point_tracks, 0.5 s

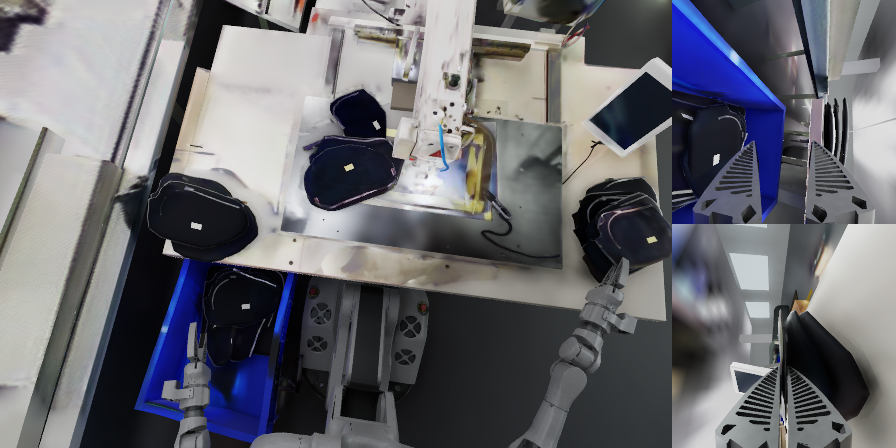R 882 120 1185, 58 -75 31, -6 34 94, 8. L -458 360 1281, -15 -79 59, -7 -59 -80, 83. Camera 1719, -1 -25 -97
0: (608.1, 294.5, 1.148)
1: (625.6, 261.8, 1.172)
2: (618.8, 264.0, 1.198)
10: (196.2, 368.5, 1.210)
11: (192.7, 326.2, 1.240)
12: (203.8, 337.5, 1.323)

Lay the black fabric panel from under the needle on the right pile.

0: (613.1, 293.1, 1.129)
1: (629.6, 259.7, 1.159)
2: (615.7, 266.0, 1.206)
10: (196.2, 368.5, 1.210)
11: (192.6, 326.1, 1.239)
12: (203.9, 337.6, 1.324)
